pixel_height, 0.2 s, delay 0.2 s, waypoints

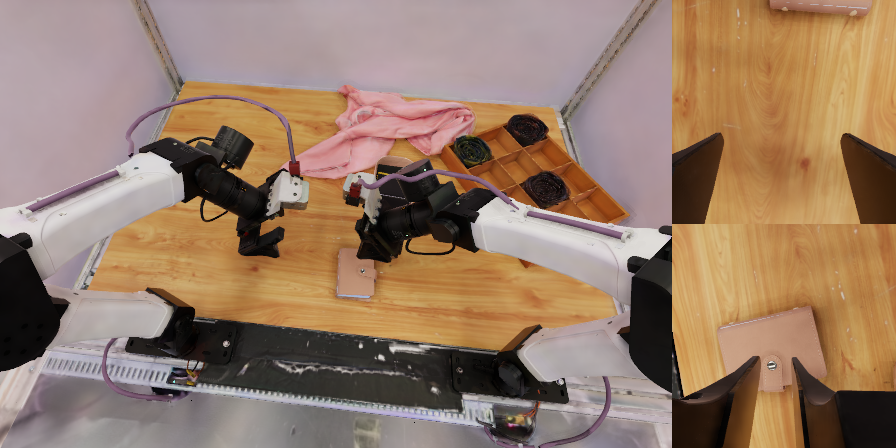R 51 615 305, -74 66 12, 28 14 95, 24. L -111 596 331, 65 76 -2, -2 -1 -100, 88. Camera 714, 0 86 50, 100 0 0

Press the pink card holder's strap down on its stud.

R366246091478530479516 L257225140500509514501
